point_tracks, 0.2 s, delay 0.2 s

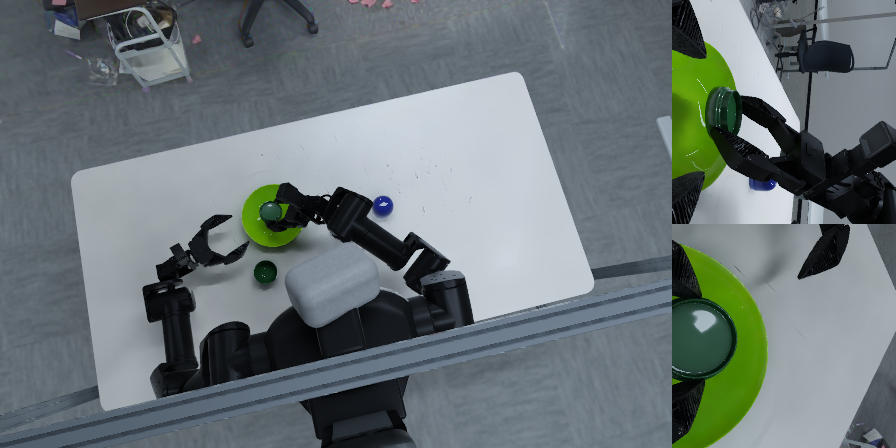R -205 -37 1429, -71 -1 70, 32 -89 31, 67. L -284 10 1381, 82 -53 24, 57 80 -17, 92. Camera 1477, 0 -19 -98
0: (295.6, 211.8, 1.345)
1: (265.6, 224.5, 1.415)
2: (275.8, 200.0, 1.442)
10: (207.9, 248.7, 1.353)
11: (252.6, 242.3, 1.371)
12: (232.9, 212.6, 1.390)

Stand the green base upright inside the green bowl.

0: (294.8, 217.3, 1.384)
1: (271.4, 225.8, 1.472)
2: (277.9, 207.1, 1.485)
10: (187.3, 252.4, 1.295)
11: (234.4, 245.6, 1.315)
12: (213.9, 214.6, 1.333)
